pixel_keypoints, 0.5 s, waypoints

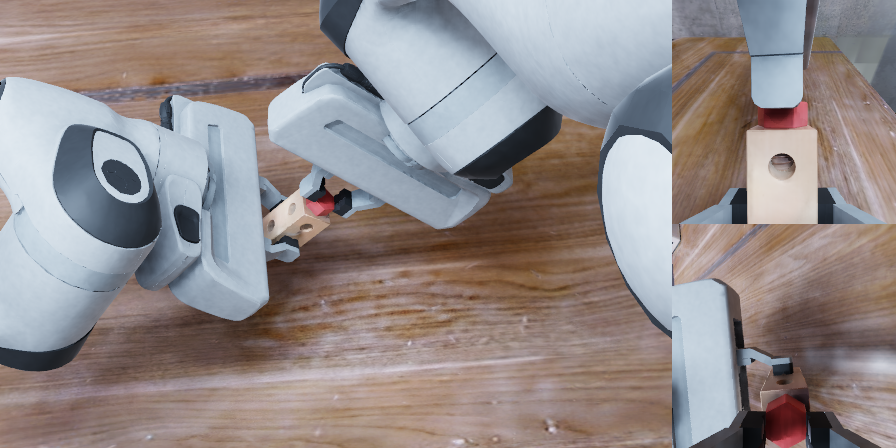R -5 -25 917, -65 48 59, 76 38 53, 21. L -47 4 954, 76 29 58, 11 82 -56, 29. Camera 893, 0 -56 -83

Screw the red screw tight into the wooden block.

R588347501478440508508477496 L336445499450521507448493490
